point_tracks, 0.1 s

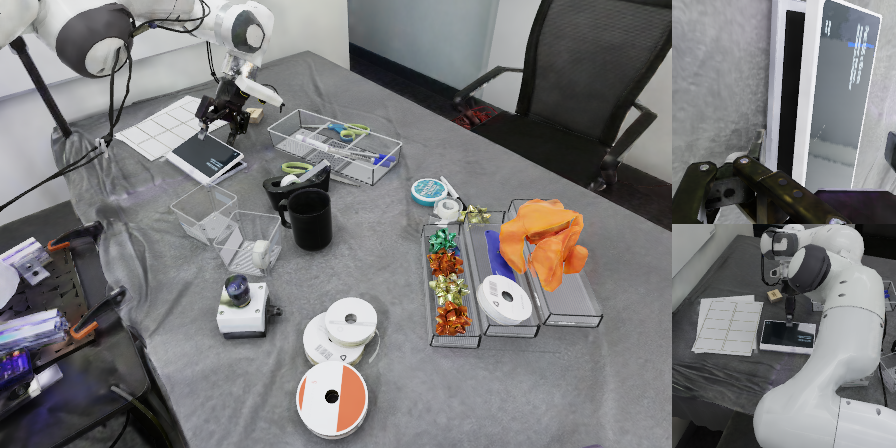R -310 -207 1092, -37 91 17, -53 -6 -84, 88. Camera 611, -6 -73 -68
0: (230.6, 98.5, 1.072)
1: (231.0, 147.8, 1.138)
2: (198.4, 138.6, 1.047)

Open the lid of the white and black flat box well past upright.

0: (230.4, 98.2, 1.071)
1: (230.3, 147.5, 1.137)
2: (197.7, 138.1, 1.046)
